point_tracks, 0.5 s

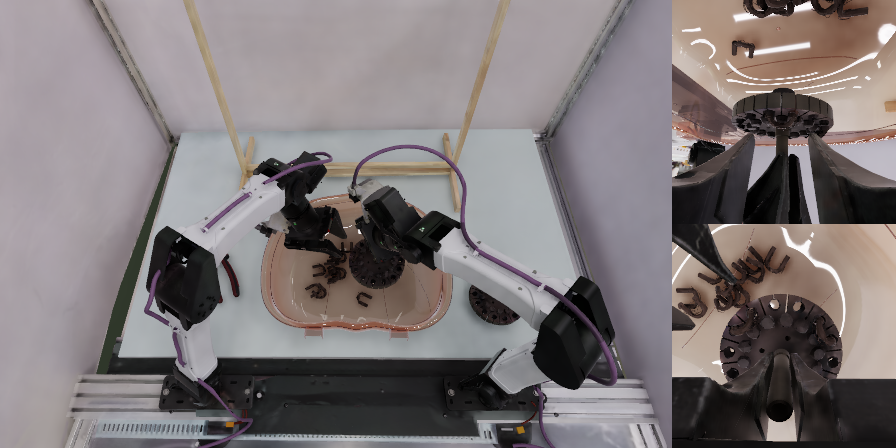R 85 49 915, -30 -4 95, 84 -48 25, 15. L 2 45 931, 36 55 75, 22 -83 51, 43. Camera 976, -4 -52 -85
0: (399.7, 251.7, 0.800)
1: (368.5, 250.2, 0.910)
2: (381.5, 242.4, 0.919)
10: (315.5, 213.4, 0.841)
11: (339.8, 232.4, 0.947)
12: (333.6, 256.7, 0.915)

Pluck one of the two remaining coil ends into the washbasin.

0: (397.8, 249.4, 0.802)
1: (369.1, 245.3, 0.913)
2: (376.6, 240.8, 0.918)
10: (315.8, 213.2, 0.842)
11: (340.2, 231.8, 0.949)
12: (334.1, 256.2, 0.917)
